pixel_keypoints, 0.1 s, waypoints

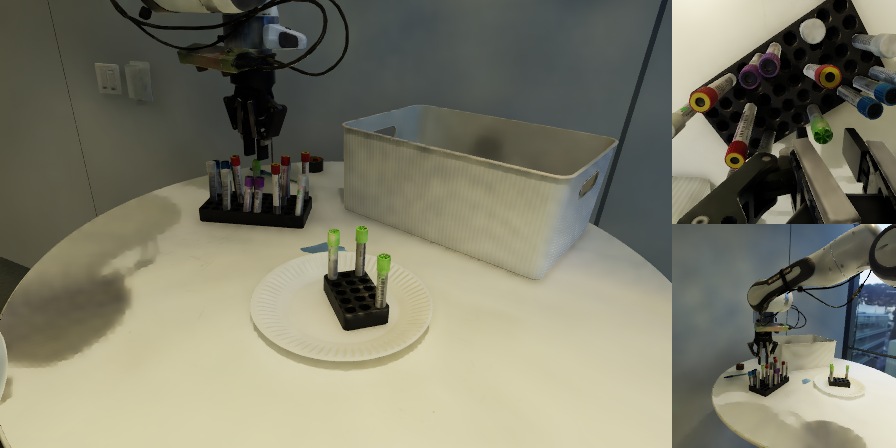R -142 -130 808, -3 91 42, -77 -29 57, 30. Camera 346, 3 -90 -44

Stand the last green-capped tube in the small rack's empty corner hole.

R418300505429407508412399504
